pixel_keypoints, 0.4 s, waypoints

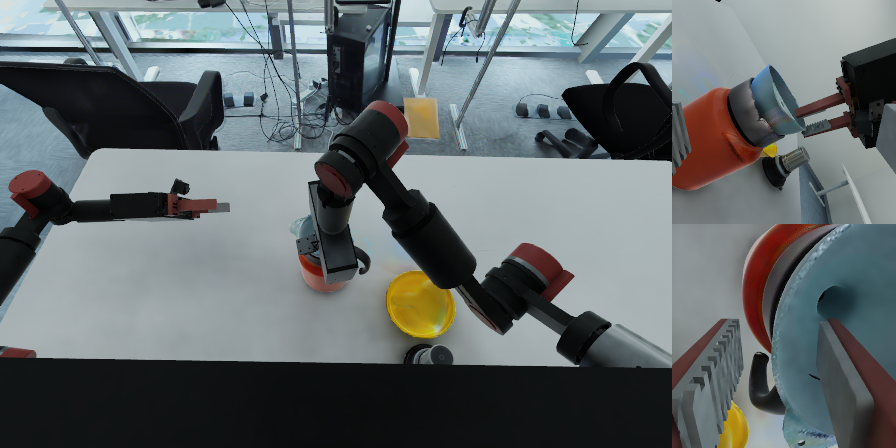R -14 53 597, -6 35 93, -21 -92 33, 28. L -233 -35 626, 100 -4 4, 4 -2 -100, 70. Base. Head 0 60. Camera 734, 1 -52 -86

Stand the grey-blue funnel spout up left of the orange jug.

R495512505495560505491528502 L319477500375470505389476496 B500500500
